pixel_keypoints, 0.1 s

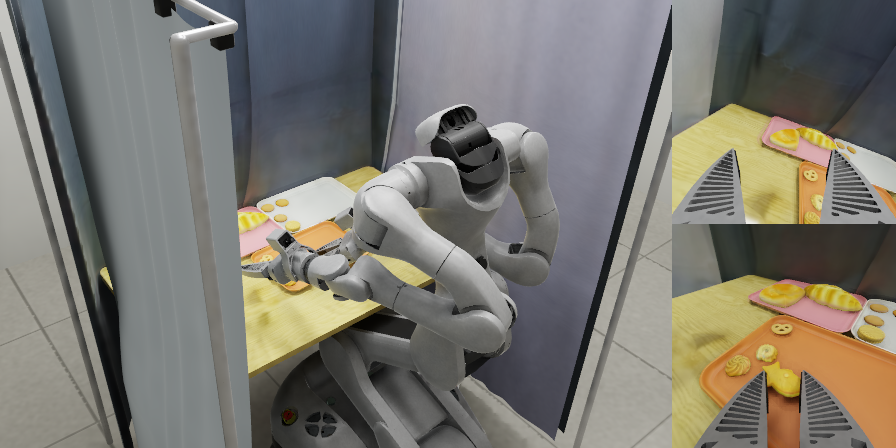R -67 104 1981, -79 36 50, 26 -54 80, 44. L -196 71 1758, -61 -12 79, 65 -65 40, 119. Camera 1235, 0 -83 -56

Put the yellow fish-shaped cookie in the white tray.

R508516506472546509478529505 L448554500440516499404568501
